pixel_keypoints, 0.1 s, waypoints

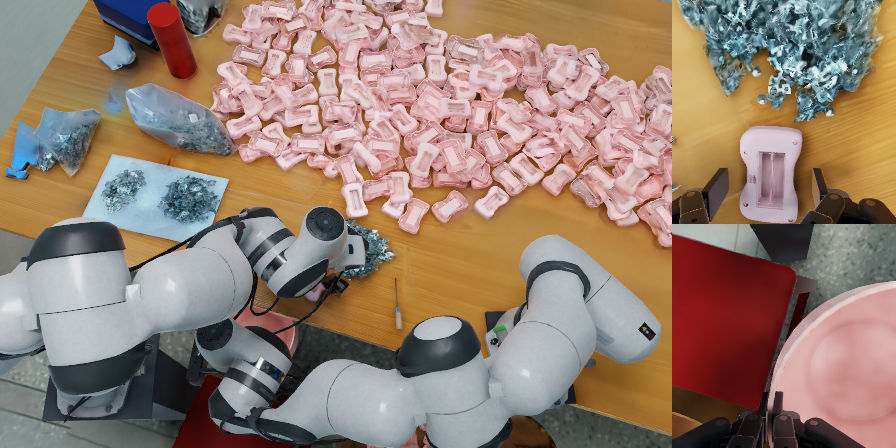R -205 350 1343, 3 45 89, 11 -89 44, 7. L -40 132 1326, -6 38 92, 77 61 -20, 73. Camera 1292, 1 -39 -92

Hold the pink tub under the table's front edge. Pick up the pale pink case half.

R394708481402734482404722481 L484560500501604499469564501
